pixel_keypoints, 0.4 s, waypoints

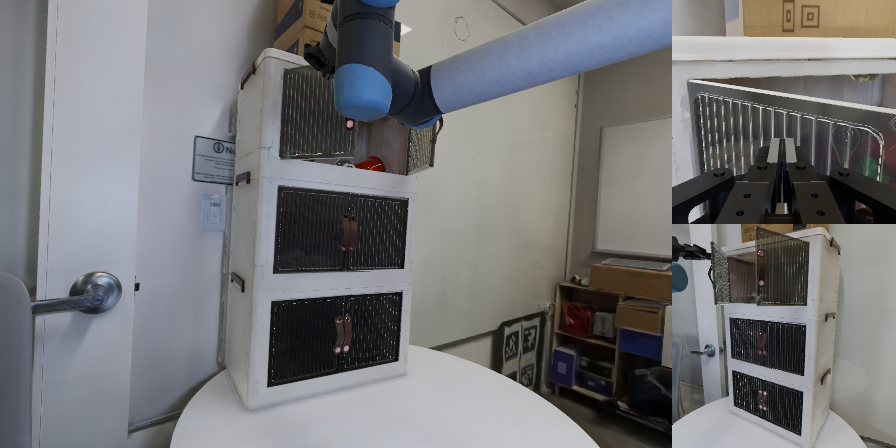R -13 -310 682, -22 -3 97, 97 5 22, 1. Camera 456, 6 -100 -2

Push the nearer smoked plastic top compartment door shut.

R520245564497282551504283550
